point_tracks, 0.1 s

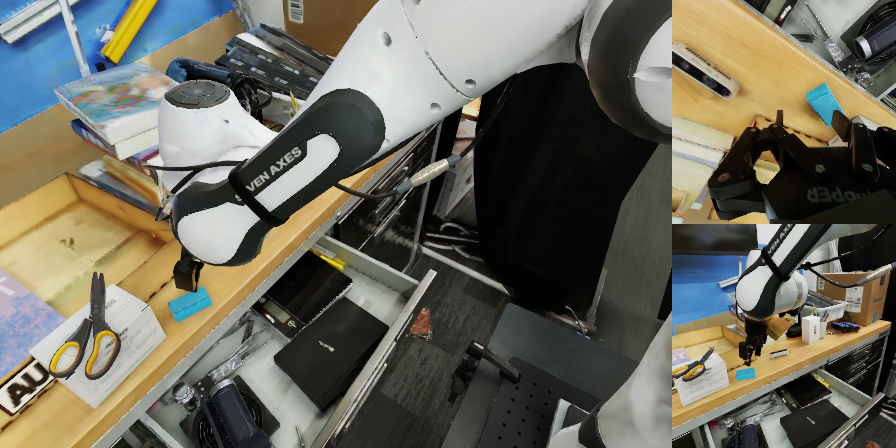R -236 81 688, -24 66 72, -7 72 -69, 61. Camera 935, 0 -72 -69
0: (197.0, 225.8, 0.602)
1: (204.5, 253.4, 0.716)
2: (190.0, 291.6, 0.660)

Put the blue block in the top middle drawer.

0: (188.6, 225.1, 0.599)
1: (187.5, 261.9, 0.701)
2: (191.8, 296.6, 0.649)
